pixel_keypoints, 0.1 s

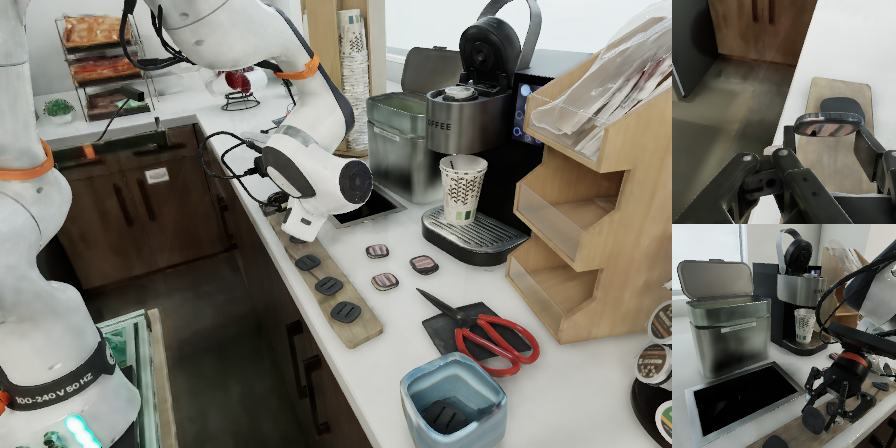R -130 -46 952, -47 7 88, 81 -35 46, 44. Camera 478, -9 -87 -49

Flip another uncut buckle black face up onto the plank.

R470475525444482531453477511
